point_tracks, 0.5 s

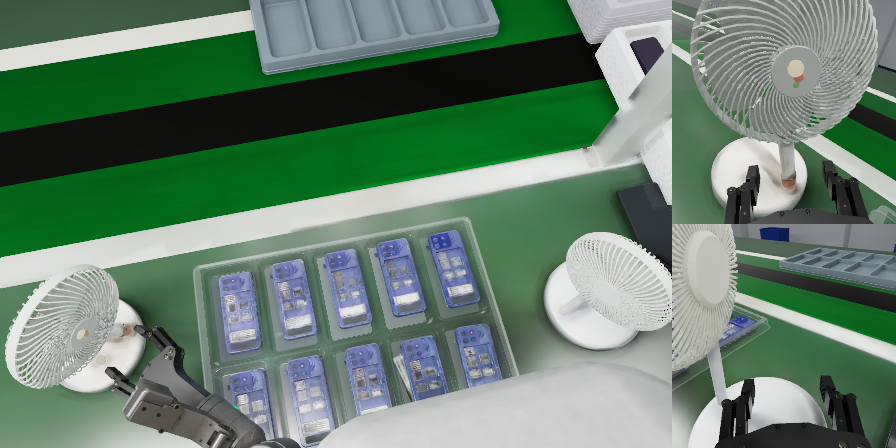R 446 77 830, -79 -50 37, 61 -74 30, 61. L -285 176 757, -81 -47 35, 54 -83 12, 60. Camera 887, 0 -39 -92
0: (714.4, 319.9, 0.786)
1: (619.6, 296.0, 0.818)
2: (643.6, 254.8, 0.842)
10: (191.6, 403.3, 0.715)
11: (145.8, 327.3, 0.762)
12: (111.8, 377.6, 0.752)

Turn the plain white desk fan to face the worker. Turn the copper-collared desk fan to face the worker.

0: (721.5, 292.1, 0.765)
1: (623.4, 268.7, 0.799)
2: (648.7, 227.2, 0.823)
10: (191.2, 403.8, 0.714)
11: (145.6, 327.3, 0.761)
12: (111.0, 378.5, 0.751)
